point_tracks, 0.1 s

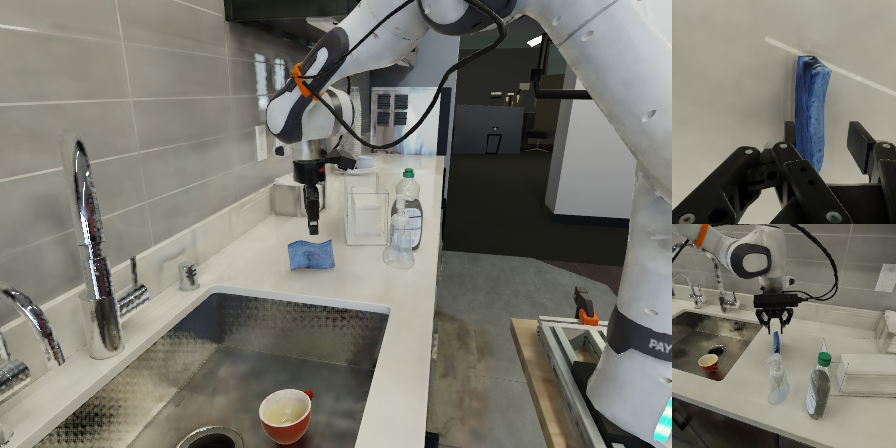R -55 8 1012, 4 95 32, 11 31 -94, 44. Camera 427, 0 -95 -30
0: (310.0, 178.5, 0.974)
1: (312.3, 223.1, 1.043)
2: (314.0, 231.5, 0.982)

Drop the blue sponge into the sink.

0: (309.1, 178.2, 0.978)
1: (309.5, 223.2, 1.045)
2: (311.5, 231.2, 0.984)
